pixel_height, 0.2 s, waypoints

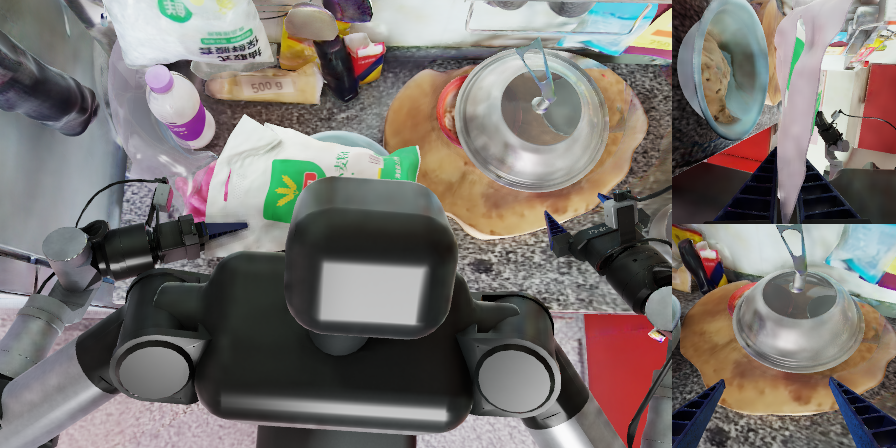R 432 972 234, -26 56 79, 95 0 31, 103. L -169 969 195, 92 23 32, 20 -97 14, 16. Camera 1203, 0 98 20, 100 0 0

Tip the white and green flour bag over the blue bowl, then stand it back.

L258220182498500477484
